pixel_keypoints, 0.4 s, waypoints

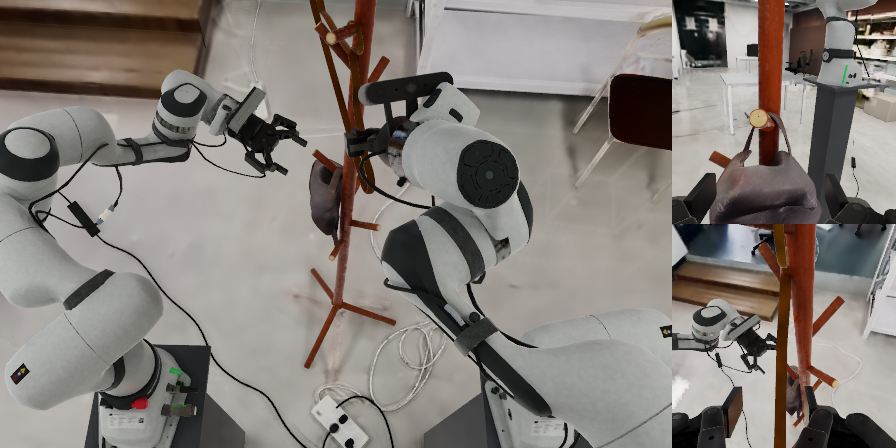R 58 -145 932, -28 -28 92, 95 -20 23, 55. L -91 -154 1410, 85 52 1, -47 77 -42, 89. Camera 2353, 2 -43 -90

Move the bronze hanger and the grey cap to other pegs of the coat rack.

R565381501512370500560358501 L422363506453427503476376501
